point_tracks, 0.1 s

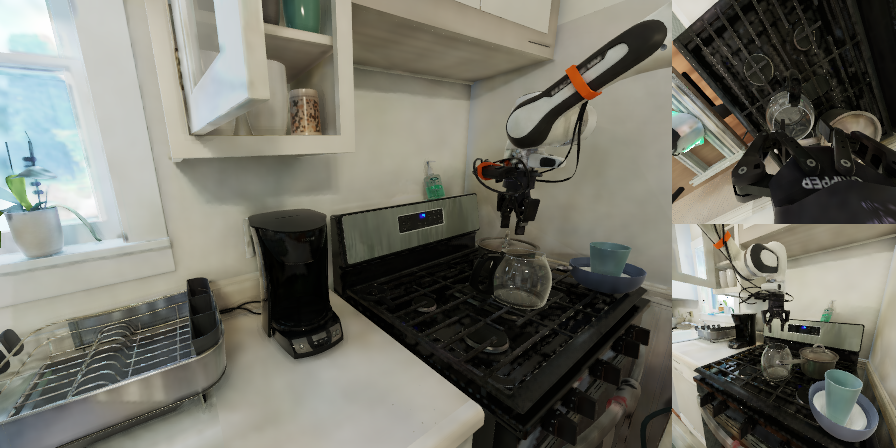R 497 13 763, 3 96 26, 1 -26 96, 62. Camera 453, -4 -97 -22
0: (518.3, 186.1, 0.731)
1: (521.3, 232.9, 0.724)
2: (503.5, 224.8, 0.802)

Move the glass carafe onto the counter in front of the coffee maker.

0: (502.3, 188.1, 0.736)
1: (506.0, 234.6, 0.723)
2: (490.9, 227.2, 0.803)
